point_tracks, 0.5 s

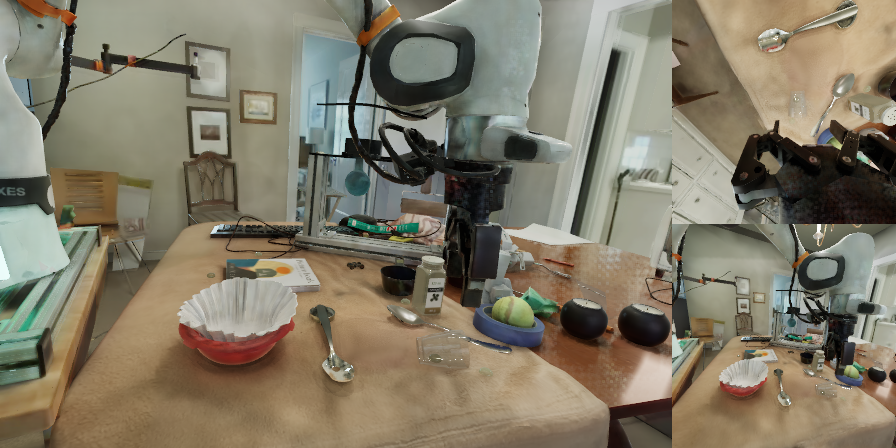R 164 88 451, -4 97 24, 11 -23 97, 88. Camera 284, 7 -97 -21
0: (473.3, 200.5, 0.423)
1: (471.9, 310.4, 0.399)
2: (452.1, 275.4, 0.503)

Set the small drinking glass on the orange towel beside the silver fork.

0: (464.7, 202.6, 0.425)
1: (460.4, 311.9, 0.398)
2: (442.2, 278.3, 0.503)
